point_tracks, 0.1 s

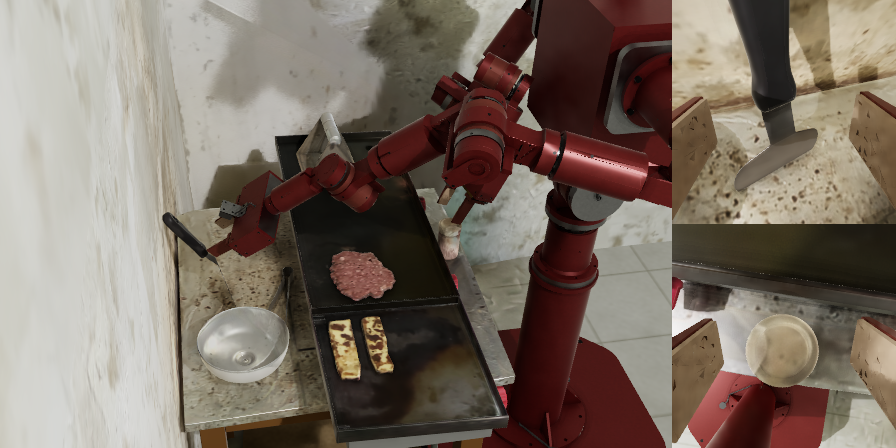R 236 -32 1707, -42 79 45, -33 -59 74, 59. L -214 23 1542, -73 39 56, 10 -75 66, 60. Camera 1143, 0 -79 -61
0: (480.4, 159.9, 1.654)
1: (459.8, 219.7, 1.678)
2: (443.2, 197.4, 1.737)
10: (264.1, 210.0, 1.474)
11: (224.2, 220.1, 1.568)
12: (215.7, 253.0, 1.515)

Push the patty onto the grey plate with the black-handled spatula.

0: (480.4, 159.9, 1.654)
1: (459.7, 219.6, 1.679)
2: (443.4, 197.6, 1.736)
10: (262.4, 209.1, 1.469)
11: (222.2, 218.3, 1.563)
12: (214.7, 252.2, 1.512)
